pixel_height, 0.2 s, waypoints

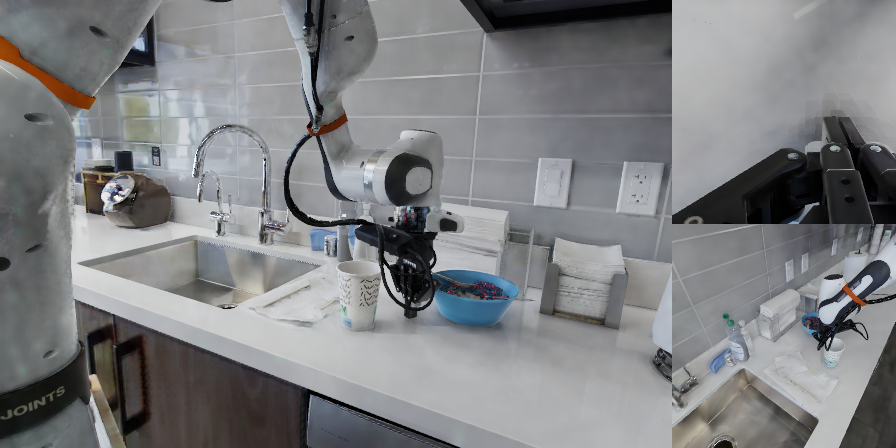R 156 330 751, 1 100 0, -47 0 88, 4. Camera 346, 1 21 98, 100 -3 0

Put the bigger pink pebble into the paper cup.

R409276091499509501496
